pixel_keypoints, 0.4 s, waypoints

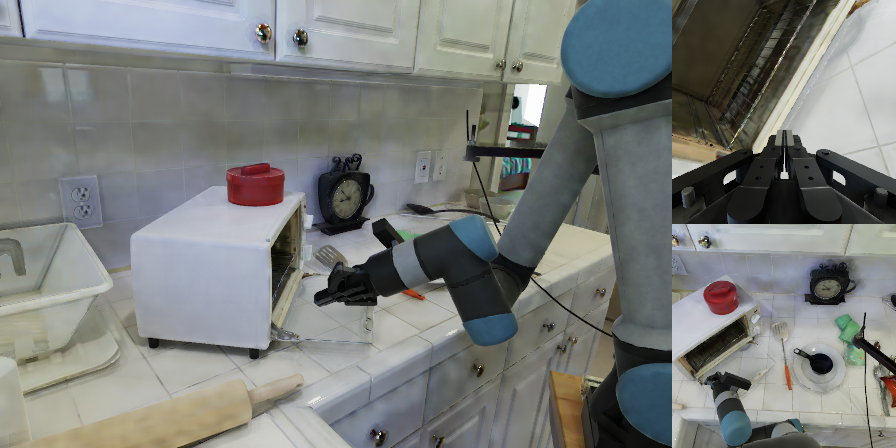R -20 131 781, -83 39 39, 55 54 64, 1. Camera 441, 5 -95 -30

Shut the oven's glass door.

R596612404533640438537638438
